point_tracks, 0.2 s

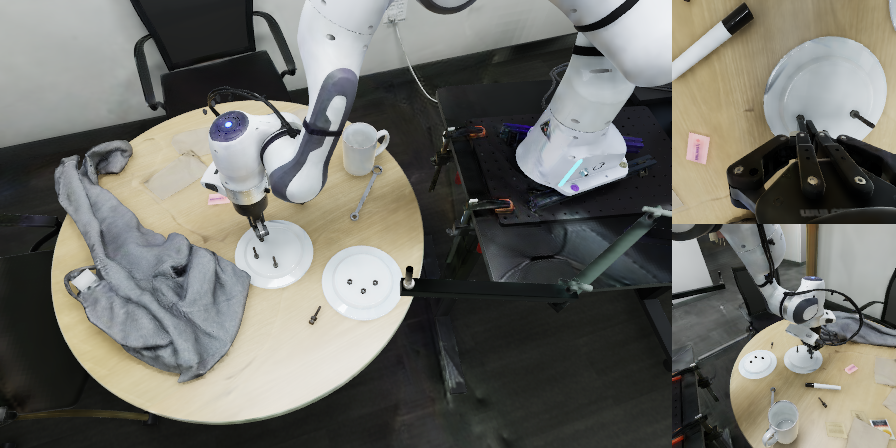R -180 17 1016, 0 53 85, 41 77 -48, 7. Camera 925, 0 -53 -85
0: (250.7, 202.1, 0.915)
1: (257.6, 226.9, 1.023)
2: (261.3, 235.7, 1.010)

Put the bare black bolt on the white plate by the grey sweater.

0: (251.5, 201.7, 0.914)
1: (258.8, 227.6, 1.021)
2: (261.7, 234.3, 1.011)
